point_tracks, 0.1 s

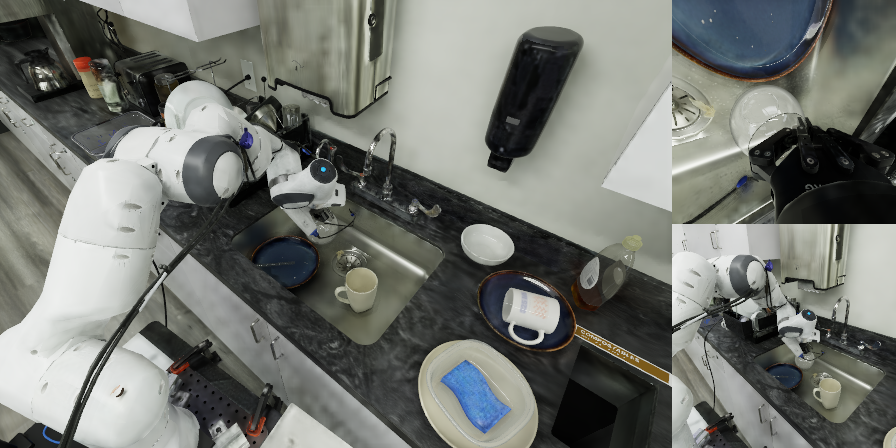R -87 -37 1182, -16 28 94, -69 -72 10, 6. Camera 744, 0 -71 -70
0: (314.3, 201.2, 1.069)
1: (313.4, 216.0, 1.181)
2: (308.2, 210.5, 1.183)

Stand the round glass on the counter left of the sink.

0: (313.9, 198.1, 1.057)
1: (312.3, 212.7, 1.170)
2: (308.3, 208.6, 1.172)
